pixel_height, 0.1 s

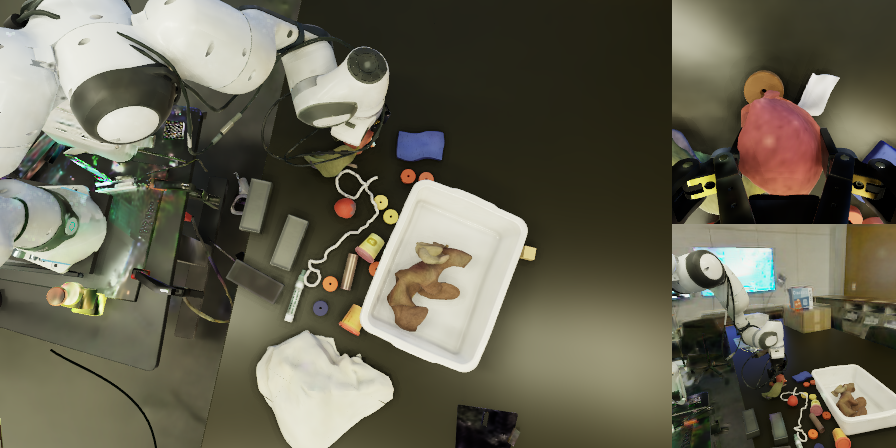R 52 1102 395, 0 100 0, 94 0 35, 60. Camera 1139, 0 99 16, 100 0 0

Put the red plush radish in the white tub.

R357132047500500500460
